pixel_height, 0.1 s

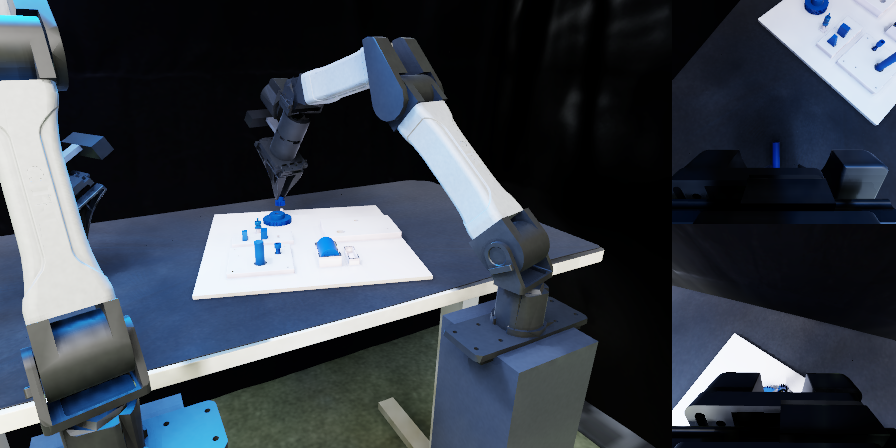R -126 284 960, -38 81 45, 76 0 64, 12. L -422 284 650, 29 87 41, 82 -1 -57, 40. Camera 344, 0 35 94, 100 1 0

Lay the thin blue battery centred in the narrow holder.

R281196056499500499488 L068252057501498501501
